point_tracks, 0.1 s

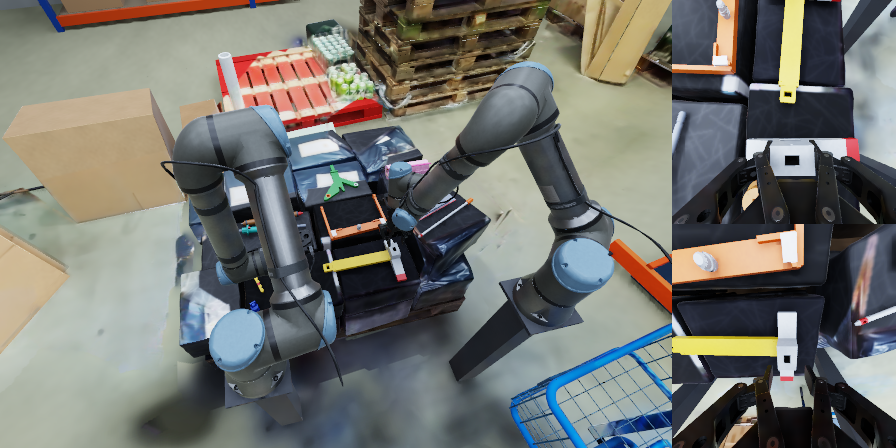R 232 72 1279, 6 82 57, 98 -16 12, 52. L -127 161 1249, 26 52 81, 29 76 -58, 57. Camera 1146, -1 -61 -79
0: (397.3, 216.8, 1.211)
1: (386.9, 244.0, 1.275)
2: (404.7, 241.0, 1.284)
10: (290.5, 252.2, 1.151)
11: (304.7, 275.3, 1.226)
12: (300.0, 258.2, 1.271)

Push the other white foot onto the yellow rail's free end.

10: (290.2, 250.7, 1.144)
11: (303.2, 269.5, 1.230)
12: (301.0, 261.1, 1.252)
